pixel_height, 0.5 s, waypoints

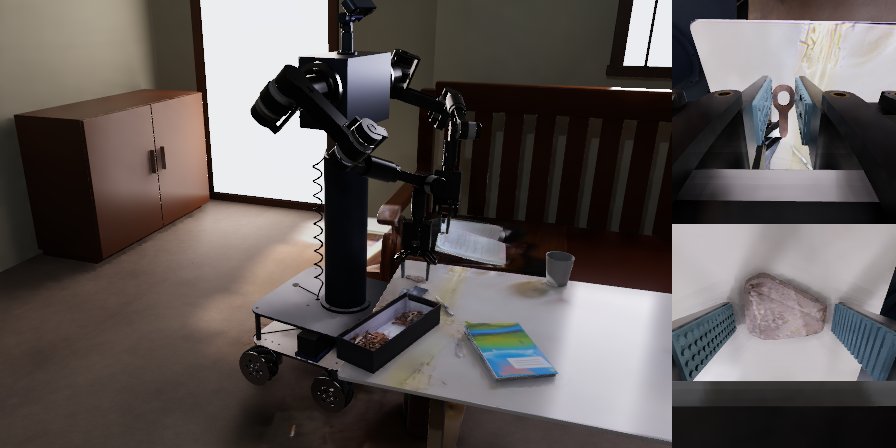R 275 888 1897, 0 100 0, -96 0 28, 76. L 380 742 1984, -6 98 -19, 95 0 -31, 19. Base. Camera 894, 0 34 94, 100 0 0

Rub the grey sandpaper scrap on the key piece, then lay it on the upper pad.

R415277004500499500502 L444229152500500500498 B500500500
